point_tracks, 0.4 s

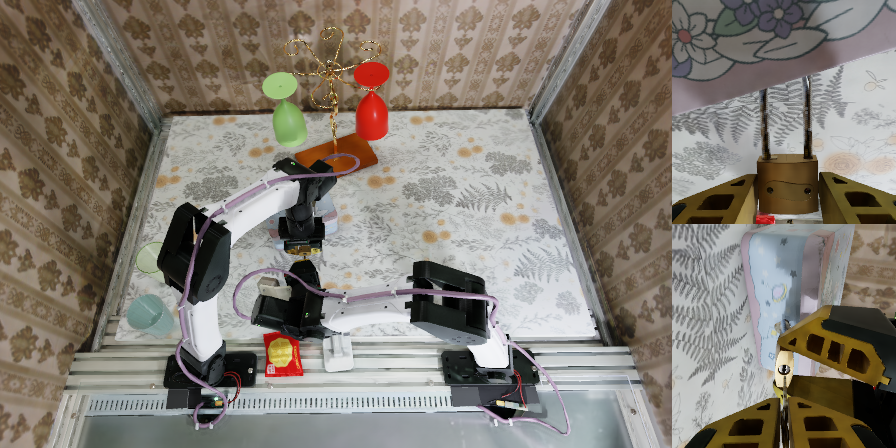R -70 94 920, -6 -56 82, -17 -81 -56, 2. L -73 61 958, 3 62 79, 100 -5 0, 28. Camera 938, -3 -49 -87
0: (304.9, 304.1, 0.821)
1: (305.9, 269.2, 0.926)
2: (303.8, 261.9, 0.914)
10: (299.9, 217.9, 0.864)
11: (315.1, 249.6, 0.958)
12: (294.5, 250.6, 0.958)

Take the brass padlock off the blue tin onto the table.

0: (305.1, 302.1, 0.823)
1: (305.9, 267.3, 0.927)
2: (304.1, 260.6, 0.916)
10: (299.9, 217.9, 0.864)
11: (309.1, 249.9, 0.958)
12: (300.5, 250.3, 0.958)
